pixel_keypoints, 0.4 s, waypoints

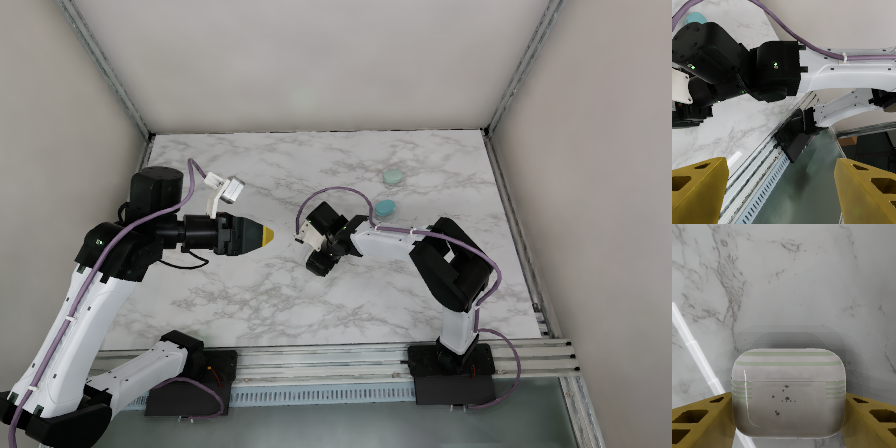R -44 89 998, -36 29 89, 45 -78 44, 58. L -130 18 665, 87 3 49, 49 7 -87, 59. Camera 938, 1 -50 -87

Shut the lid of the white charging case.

R501540502484567510489550493 L359513499437518497422512503
